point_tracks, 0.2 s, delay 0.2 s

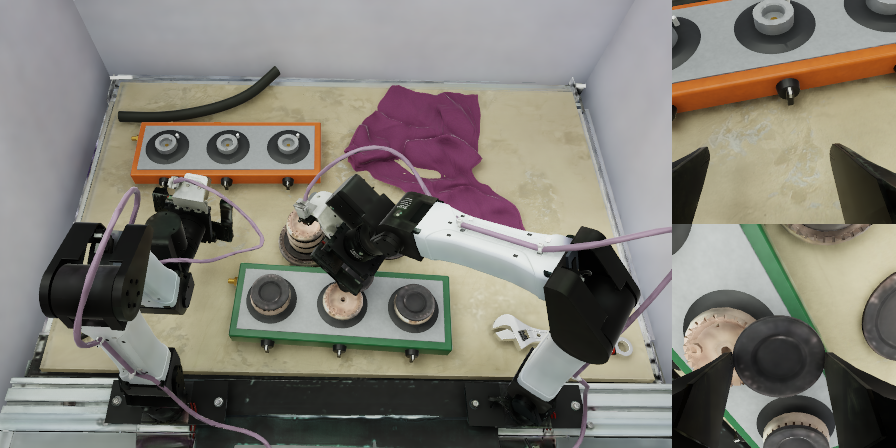R 29 80 943, -40 25 88, 54 -72 44, 68. L -256 -40 1044, 14 -74 66, 98 18 -1, 88. Camera 962, 1 -49 -87
0: (384.6, 256.0, 0.837)
1: (339.3, 288.4, 0.923)
2: (365.2, 250.8, 0.962)
10: (186.3, 250.8, 0.965)
11: (233.1, 208.8, 1.044)
12: (179.2, 199.1, 1.045)

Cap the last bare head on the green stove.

0: (373.6, 266.1, 0.809)
1: (327.3, 294.2, 0.896)
2: (349.1, 258.8, 0.930)
10: (186.3, 250.7, 0.965)
11: (233.1, 208.7, 1.044)
12: (179.2, 199.0, 1.044)
